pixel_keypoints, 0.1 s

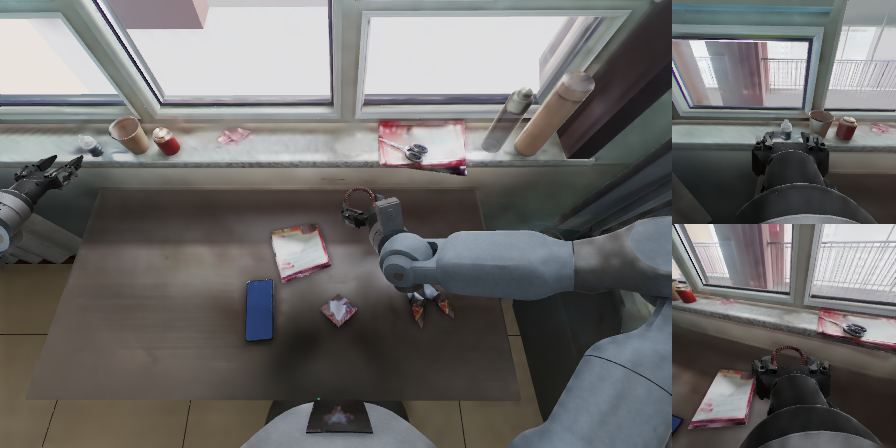R 62 -63 853, -23 -43 87, 96 -27 12, 83. L -663 -164 807, 1 -67 74, 100 1 -1, 64. Camera 906, -1 -43 -91

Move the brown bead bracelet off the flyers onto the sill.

R544503528512481525545467524 L200444500249402500218401500
